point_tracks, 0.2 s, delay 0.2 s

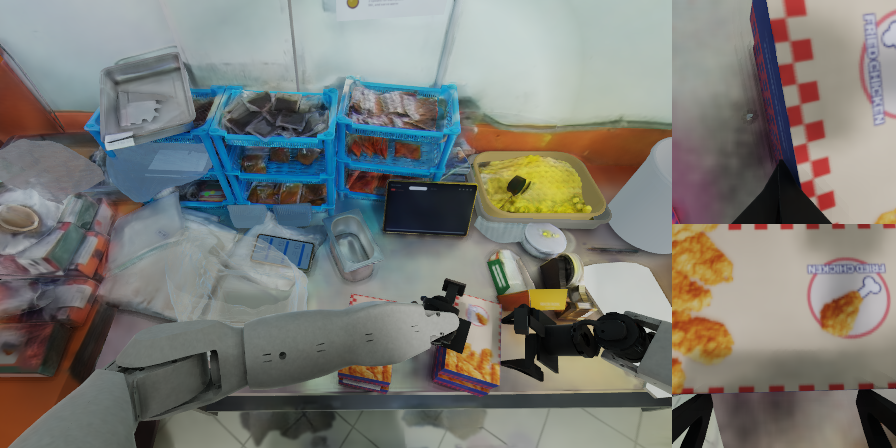R 368 257 722, -56 30 77, 31 -78 54, 90. L 243 246 750, 33 39 86, 86 24 -45, 0. Base. Head 0 55. Camera 849, 0 -58 -82
0: (565.7, 340.2, 0.629)
1: (504.3, 367.7, 0.692)
2: (506.2, 318.4, 0.751)
10: (439.9, 326.1, 0.647)
11: (447.9, 334.5, 0.745)
12: (439.0, 331.0, 0.754)
base: (0.000, 0.000, 0.000)
head: (0.000, 0.954)

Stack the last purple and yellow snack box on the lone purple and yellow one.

0: (554.8, 343.7, 0.638)
1: (493.7, 370.4, 0.697)
2: (495.6, 321.0, 0.757)
10: (448.3, 333.4, 0.643)
11: (459.3, 342.5, 0.737)
12: (450.2, 338.9, 0.747)
head: (0.000, 0.955)
